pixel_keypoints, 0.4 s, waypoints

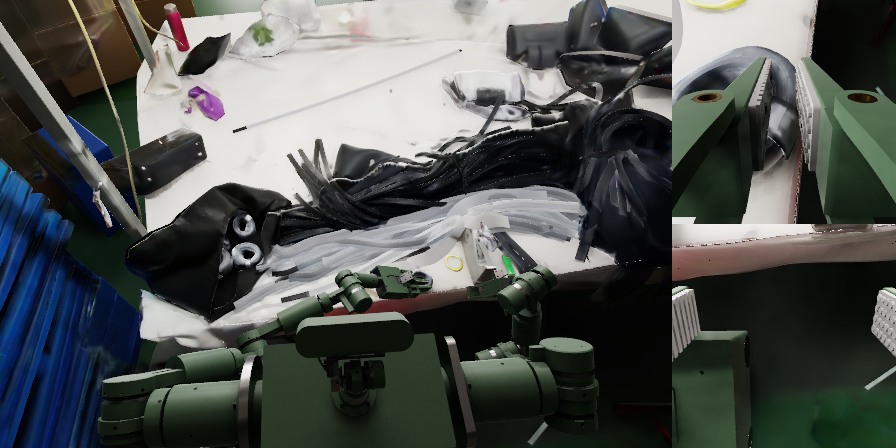R 443 209 1212, -2 27 96, 100 -4 4, 85. L 293 201 1334, 78 14 61, 27 80 -54, 13. Camera 1277, -1 -54 -84

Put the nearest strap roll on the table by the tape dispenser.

L564589500592604495584579506
